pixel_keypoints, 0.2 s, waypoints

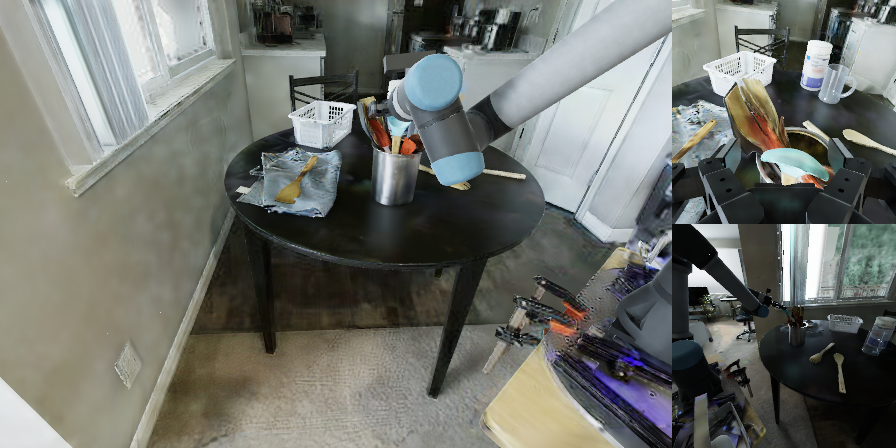R 140 -261 750, -1 -20 98, 99 -10 -1, 77. Camera 486, 2 -82 -57

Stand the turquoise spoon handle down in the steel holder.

R579303418540324431588316432
